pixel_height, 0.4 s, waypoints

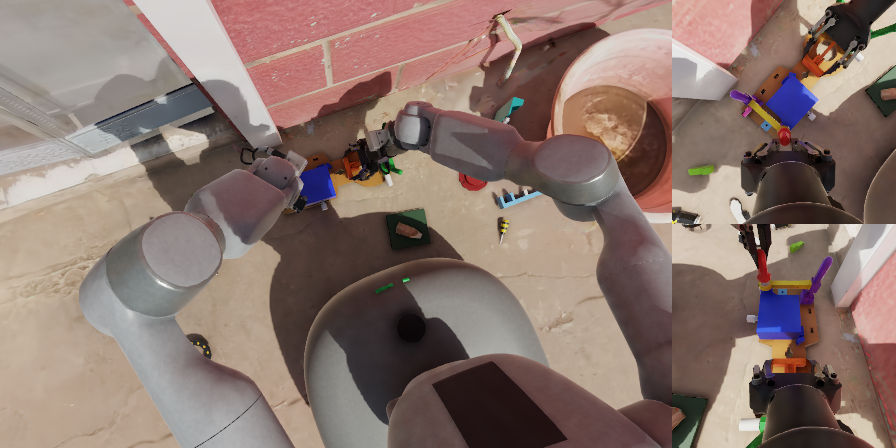R 32 1113 216, -48 86 -15, -30 -1 95, 60. L -113 1030 114, 0 100 0, 87 0 -49, 18. Camera 1142, 0 100 5, 100 0 0

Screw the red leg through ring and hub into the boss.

R348168029500500500459 L292201111500568500482
